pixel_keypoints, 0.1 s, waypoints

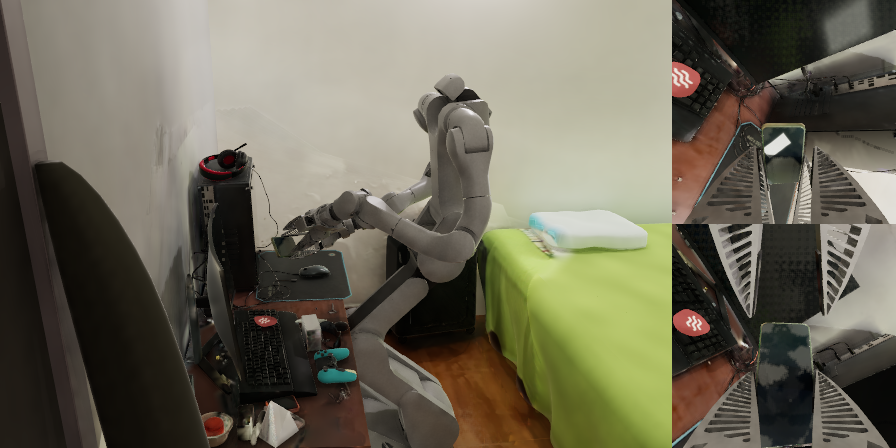R -166 78 2080, -94 34 -10, -35 -92 18, 75. L -151 52 1988, -63 36 69, -34 -92 17, 70. Camera 1007, 0 -94 -34

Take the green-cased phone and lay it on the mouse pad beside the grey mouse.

R475509567453546584446517589 L477505500451507499460540500
